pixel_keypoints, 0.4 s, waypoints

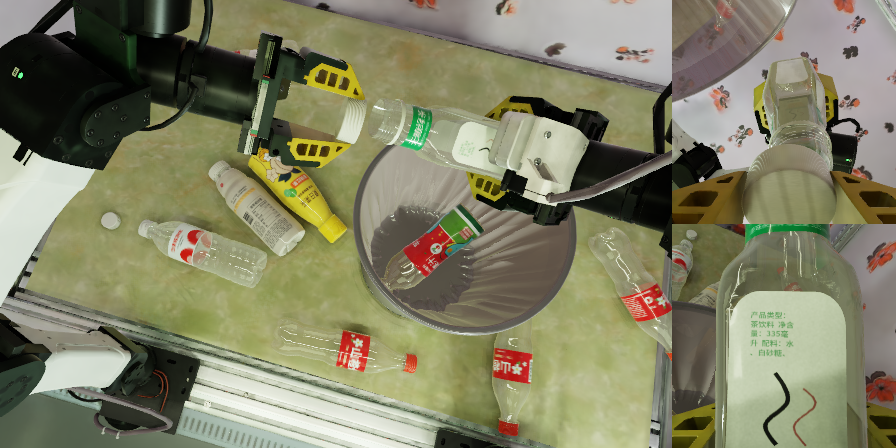R 151 -76 431, -68 -35 64, 25 -94 -25, 47. L 8 -96 390, 95 18 26, 28 -88 -39, 39. Camera 773, 1 -25 -97

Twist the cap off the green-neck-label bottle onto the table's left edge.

R780440501642421493657357508 L365284476510305479497373466
